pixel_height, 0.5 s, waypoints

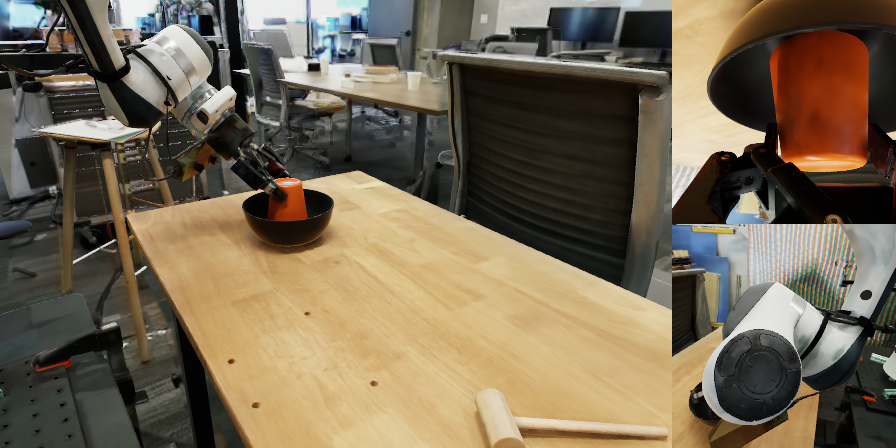R -90 290 808, 71 68 -18, 19 6 98, 63. Camera 380, 0 40 92, 100 0 0

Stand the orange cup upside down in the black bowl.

R290202069503502499460
